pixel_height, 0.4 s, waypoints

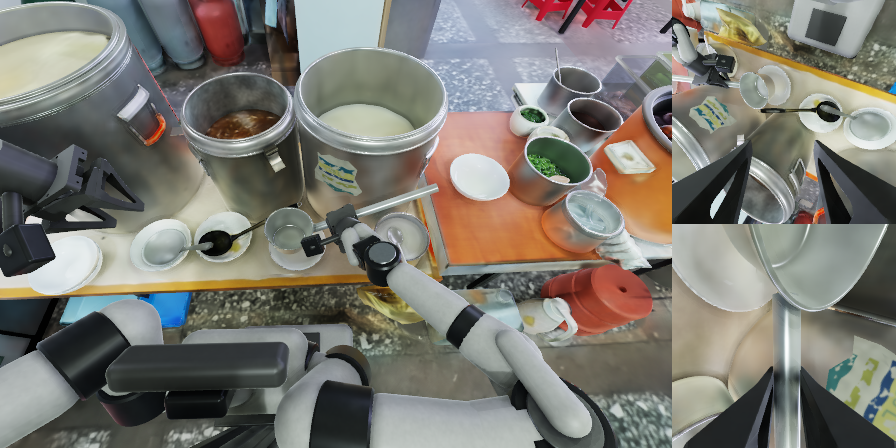R 14 615 356, -29 72 63, -36 -69 62, 21. L -301 343 209, 39 91 13, -88 41 -26, 54. Base. Camera 807, 2 87 49, 100 -2 0

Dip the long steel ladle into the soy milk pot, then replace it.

R333226150499498499479 L121213464500500500501 B500500500
